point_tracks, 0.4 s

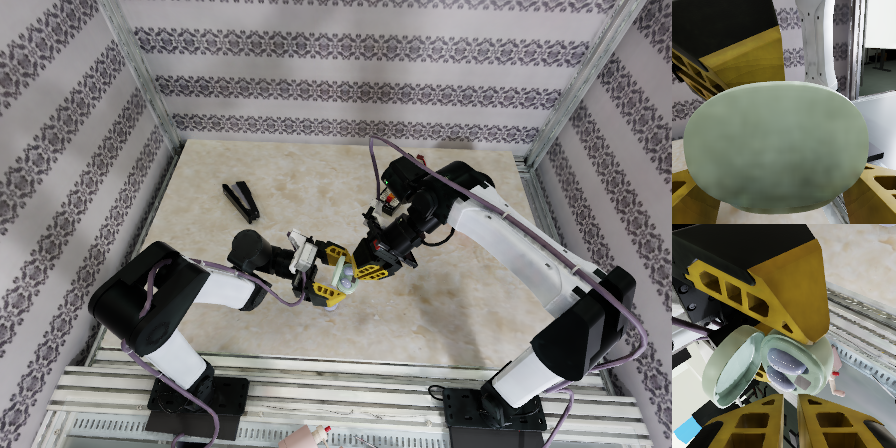R 44 89 650, -66 65 38, 73 43 53, 6. L 17 105 676, 95 21 -23, -30 81 -50, 58. Camera 837, 1 -57 -82
0: (408.6, 230.8, 0.604)
1: (355.3, 270.4, 0.643)
2: (365.1, 275.4, 0.656)
10: (287.0, 264.1, 0.703)
11: (338.9, 298.0, 0.657)
12: (350.7, 261.6, 0.695)

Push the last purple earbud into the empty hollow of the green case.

0: (416.1, 228.2, 0.584)
1: (360.0, 267.8, 0.624)
2: (369.5, 272.6, 0.638)
10: (287.2, 264.4, 0.704)
11: (339.2, 297.0, 0.659)
12: (350.4, 264.1, 0.695)
